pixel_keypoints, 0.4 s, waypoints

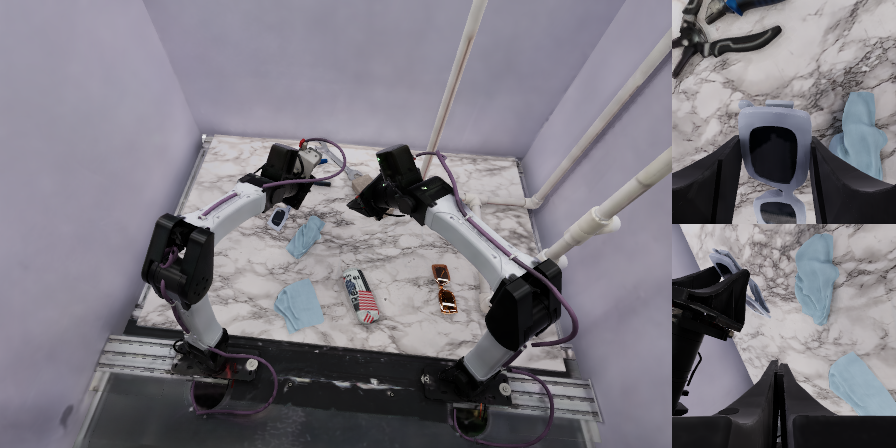R 43 -51 858, -42 -10 90, 60 72 35, 3. L -118 -88 991, 24 -19 95, 83 55 -10, 45. Camera 923, 2 -54 -84

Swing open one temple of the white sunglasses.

R536473471511471481514479476 L459483430482447412475446414
